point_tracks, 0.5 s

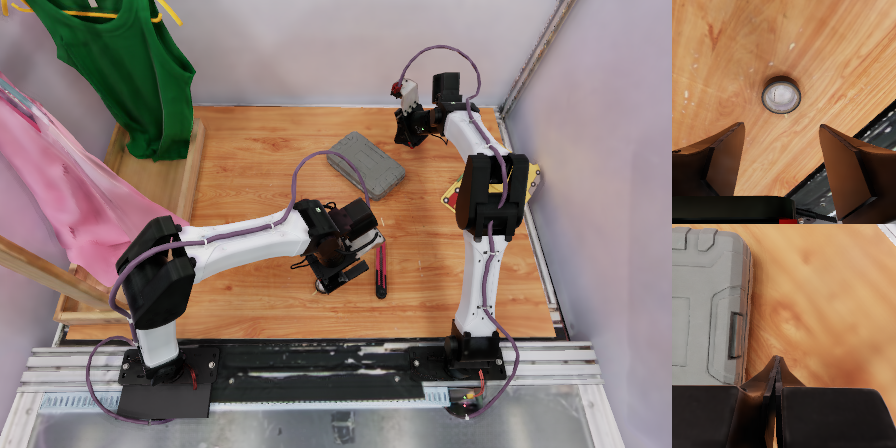R 167 -233 996, -58 -13 81, 66 -65 37, 0. L -24 113 818, 16 37 91, 51 76 -40, 66. Camera 844, 2 -47 -88
0: (432.4, 135.2, 0.899)
1: (395.3, 140.2, 0.993)
2: (399.7, 136.1, 1.000)
10: (313.6, 259.3, 0.708)
11: (335.2, 290.8, 0.800)
12: (315.9, 259.3, 0.835)

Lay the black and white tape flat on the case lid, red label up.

10: (314.6, 262.4, 0.724)
11: (334.7, 293.5, 0.816)
12: (315.8, 262.4, 0.851)
